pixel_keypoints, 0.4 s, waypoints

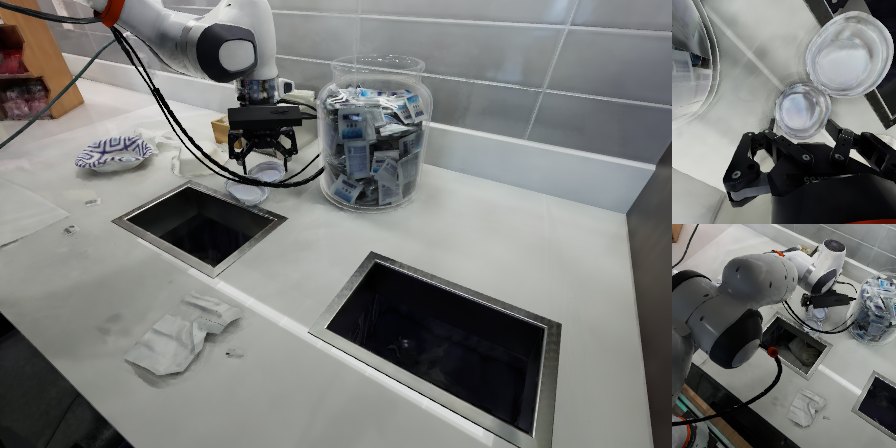R -165 -120 772, -3 79 61, -97 12 -20, 88. Camera 381, -1 -79 -61

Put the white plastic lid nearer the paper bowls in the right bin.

R424354470456426473406436472
